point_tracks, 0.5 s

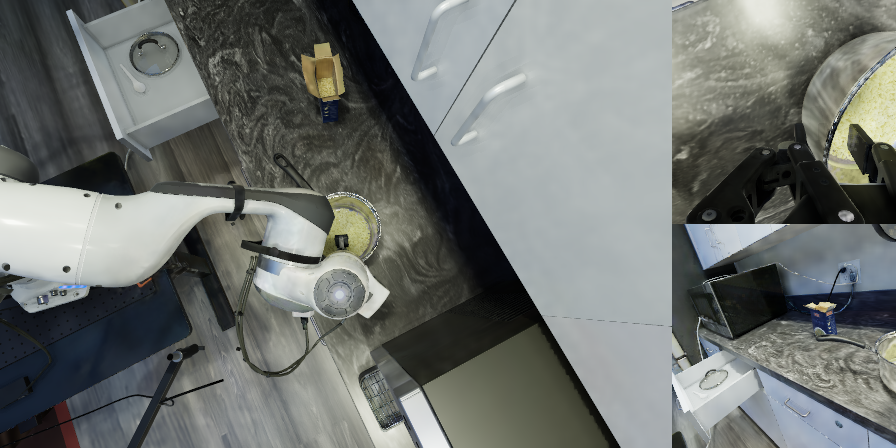R 19 90 817, 4 -1 100, -8 -100 0, 39. Camera 897, 0 -21 -98
0: (343.4, 269.7, 0.697)
1: (345.4, 275.1, 0.817)
2: (343.3, 250.0, 0.817)

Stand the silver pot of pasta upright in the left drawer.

0: (343.4, 269.6, 0.698)
1: (344.5, 266.8, 0.818)
2: (343.8, 258.3, 0.818)
